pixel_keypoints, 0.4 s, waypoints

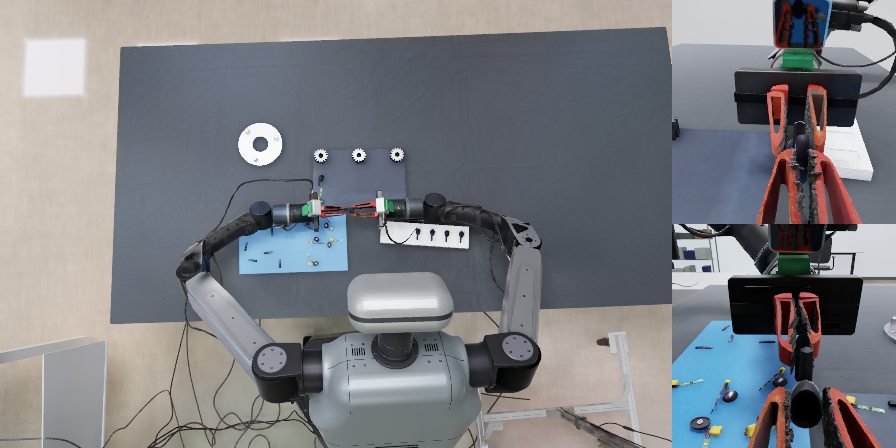R 56 -38 1404, -100 4 -1, -4 -99 13, 13. L 15 -37 1393, 100 -4 2, 5 99 -14, 5. Camera 1482, 0 -13 -99

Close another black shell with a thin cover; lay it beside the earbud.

R558478498517486500517476499 L466484500507485500507477500
